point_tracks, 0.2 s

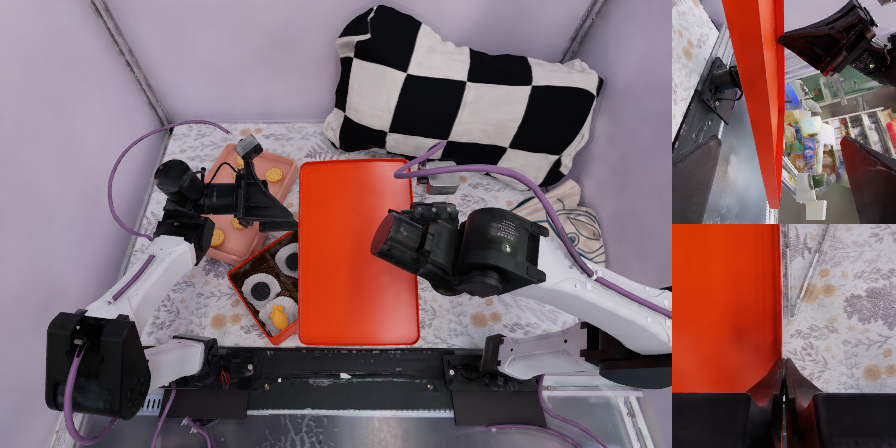R 138 27 620, 0 -34 94, 100 -1 0, 2. L -81 -11 642, 100 -1 -2, -2 -18 -98, 88. Camera 857, -2 -51 -86
0: (434.9, 273.1, 0.508)
1: (410.4, 240.2, 0.620)
2: (423.4, 240.0, 0.620)
10: (222.4, 218.3, 0.645)
11: (285.1, 211.1, 0.589)
12: (294.1, 223.2, 0.695)

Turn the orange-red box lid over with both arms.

0: (433.7, 272.8, 0.507)
1: (409.6, 239.8, 0.620)
2: (421.3, 239.7, 0.620)
10: (222.5, 218.3, 0.645)
11: (285.2, 211.0, 0.590)
12: (294.1, 223.2, 0.696)
